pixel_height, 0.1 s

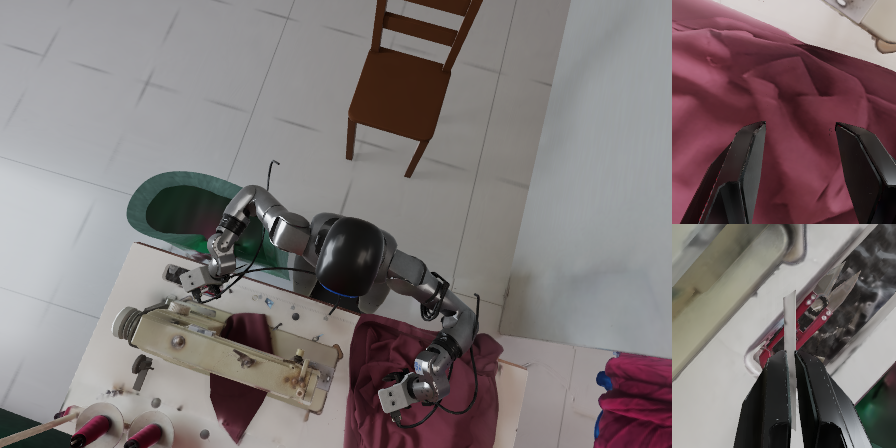R -354 1163 89, -44 85 -30, -42 10 90, 5. L 131 1088 -170, -50 86 -15, -30 -1 95, 40. Camera 1201, 0 97 23, 100 0 0

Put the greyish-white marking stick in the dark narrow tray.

R194281035497542499495 L388388113500500500501
